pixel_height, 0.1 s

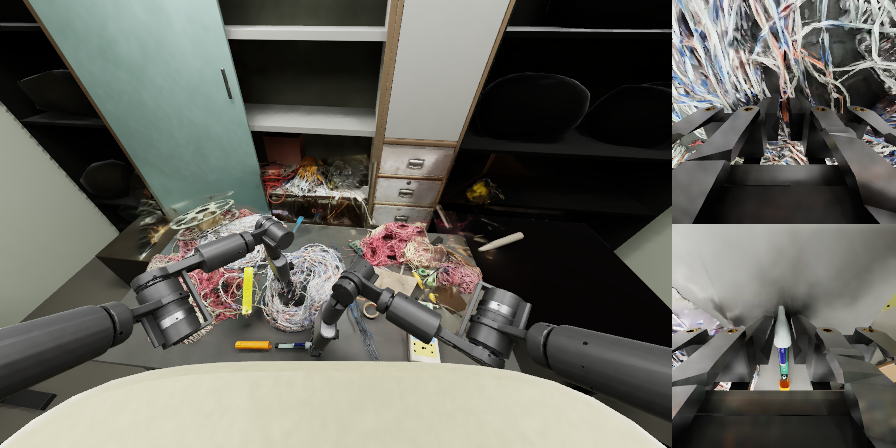R -72 779 272, -27 96 1, -2 1 -100, 17. L -193 784 480, 2 100 2, 67 0 -74, 9. Base. Camera 800, 0 68 73, 100 0 0

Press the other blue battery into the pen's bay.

R313345021500500500483 L286288016500500500491 B500500500
